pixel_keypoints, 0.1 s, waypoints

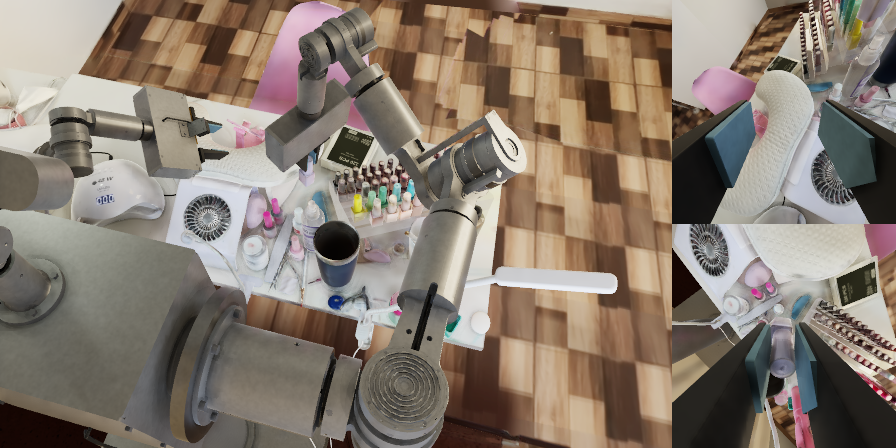R -55 -120 960, -9 40 91, 71 -62 34, 16. L -233 -160 1010, 61 0 79, 25 95 -19, 49. Camera 1049, 0 -51 -86

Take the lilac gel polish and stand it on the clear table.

R450338518441390523452391513 L329363499386398499380354497
